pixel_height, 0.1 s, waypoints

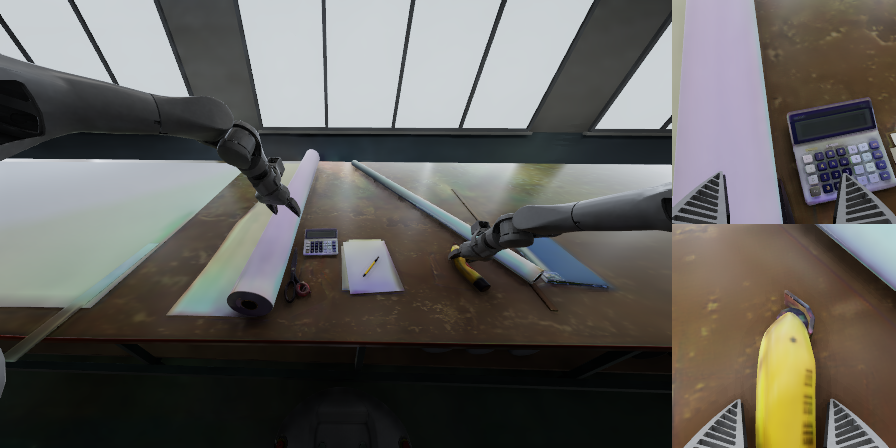R 536 617 589, 12 86 49, 97 0 -24, 61. L -188 401 625, 9 87 49, 98 0 -18, 83. Base. Camera 639, 0 59 81, 100 0 0

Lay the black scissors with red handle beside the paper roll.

R460257036500501500502 L287212239500500499499 B500500500
